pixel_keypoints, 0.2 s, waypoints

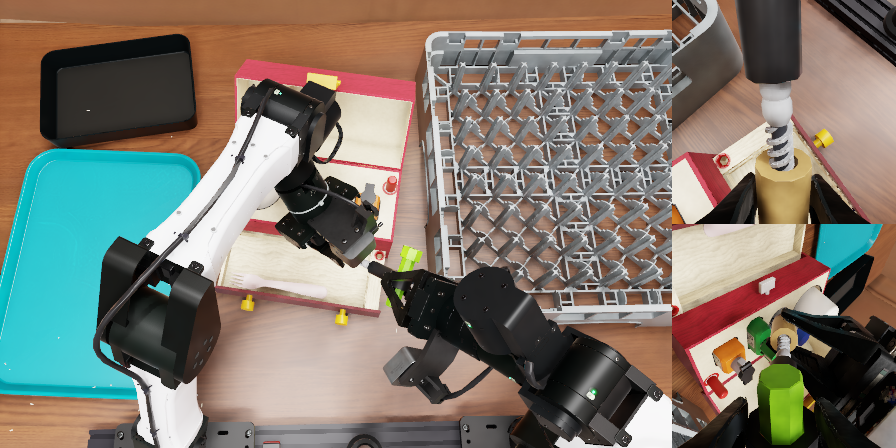R 77 73 685, -59 -30 75, -71 -25 -66, 28. L 12 38 762, 43 67 60, -70 67 -25, 22. Camera 907, 1 -33 -94

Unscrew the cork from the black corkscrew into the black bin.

R639653496575594495552584500 L467448500499555502516527500
